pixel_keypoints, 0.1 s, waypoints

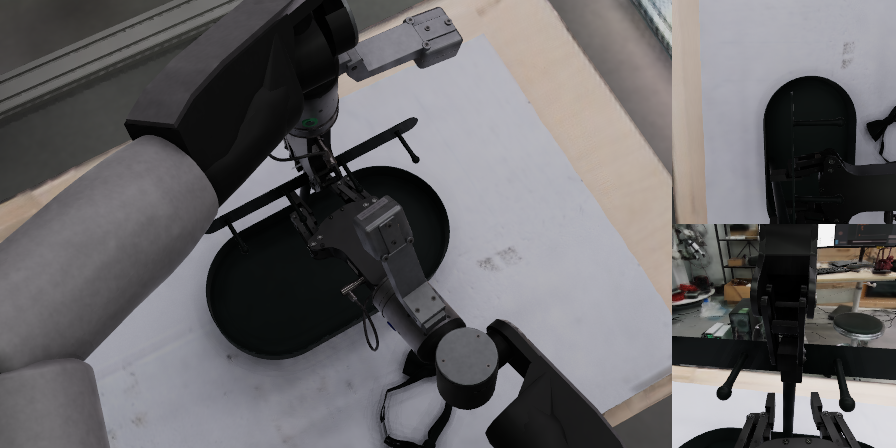R -24 -35 1090, -59 -68 44, 80 -55 24, 33. L -26 -54 1035, 0 35 94, 50 81 -30, 16. Camera 1173, 0 -35 -94

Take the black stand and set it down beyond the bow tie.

R540560499466453502481438495 L473343499480432501471409497
